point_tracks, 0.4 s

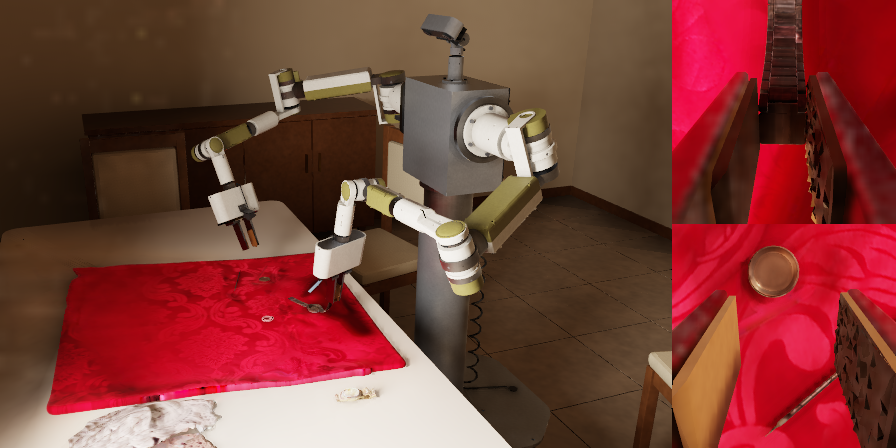R -250 57 2061, 33 94 6, -64 27 -72, 30. L -7 185 1829, -12 88 45, 70 -24 67, 14. Camera 867, 0 -94 -34
0: (235.6, 204.5, 2.054)
1: (255.9, 241.1, 2.079)
2: (243.2, 246.2, 2.043)
10: (339.2, 255.6, 1.775)
11: (337.9, 293.9, 1.840)
12: (328.6, 298.0, 1.817)

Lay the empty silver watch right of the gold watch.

0: (235.7, 204.5, 2.053)
1: (255.9, 241.1, 2.079)
2: (243.3, 246.1, 2.043)
10: (337.6, 246.0, 1.770)
11: (335.5, 286.1, 1.829)
12: (330.0, 288.5, 1.815)
